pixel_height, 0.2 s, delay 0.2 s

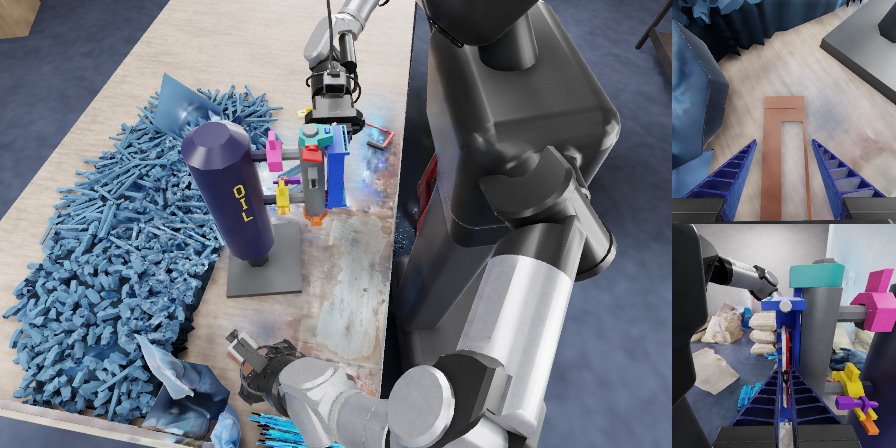R 0 554 497, 7 0 -100, -100 -1 -7, 13. L -172 865 184, -51 77 40, 62 0 79, 73. Camera 887, 0 85 53, 100 0 0

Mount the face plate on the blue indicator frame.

R335160333500500500499 L255361016500500500501
